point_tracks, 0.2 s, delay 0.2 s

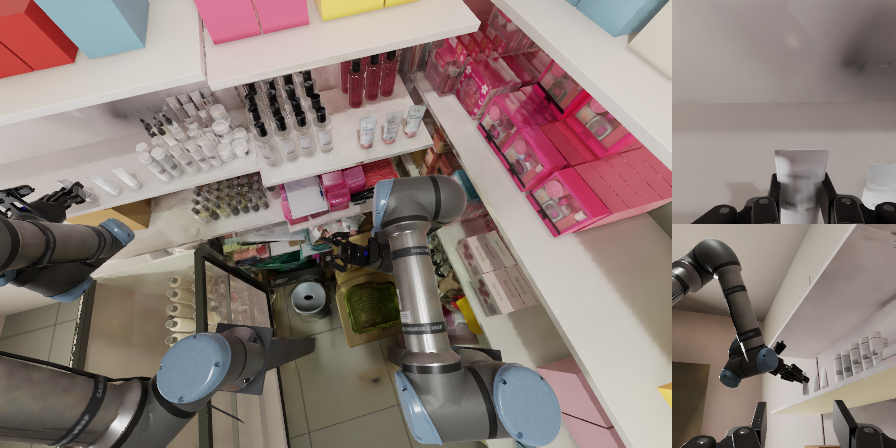R -43 73 816, -86 -27 -43, 7 -91 42, 50. L -760 -105 721, -21 -65 73, 97 -25 6, 29. Camera 650, -6 -41 -91
0: (353.5, 254.1, 0.868)
1: (321.9, 256.4, 0.802)
2: (323.9, 236.3, 0.831)
10: (46.2, 213.3, 0.633)
11: (81.3, 185.6, 0.722)
12: (64.0, 189.8, 0.720)

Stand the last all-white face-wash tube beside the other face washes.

0: (353.5, 254.1, 0.868)
1: (321.9, 256.5, 0.802)
2: (323.9, 236.2, 0.831)
10: (48.0, 209.3, 0.640)
11: (77.3, 183.5, 0.728)
12: (70.3, 185.2, 0.727)
